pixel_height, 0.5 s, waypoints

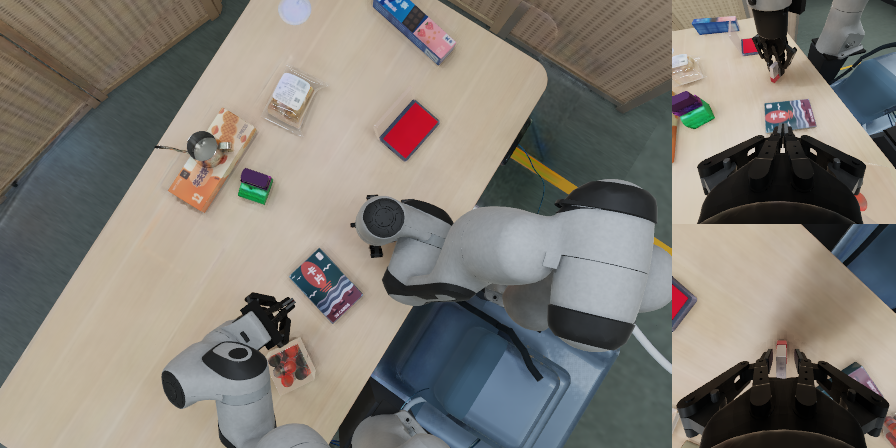R 94 1414 68, 1 100 -1, 7 -1 -100, 35. L -91 1326 -97, 52 77 37, 58 -1 -81, 1. Camera 1462, 1 100 5, 100 -1 0

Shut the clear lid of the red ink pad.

R372213112500500501507 L286306136500500500499
